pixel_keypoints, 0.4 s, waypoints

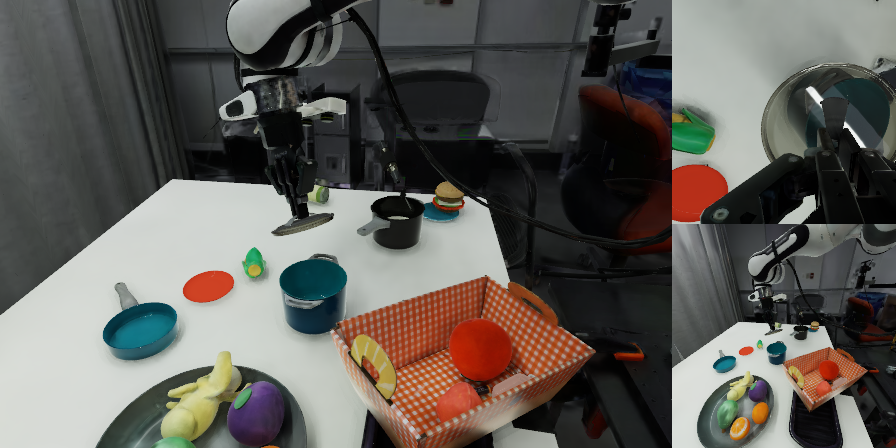R -62 -22 743, 20 96 22, 61 5 -79, 11. Camera 511, -1 -87 -49

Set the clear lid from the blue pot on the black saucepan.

R466367498477470497484471509
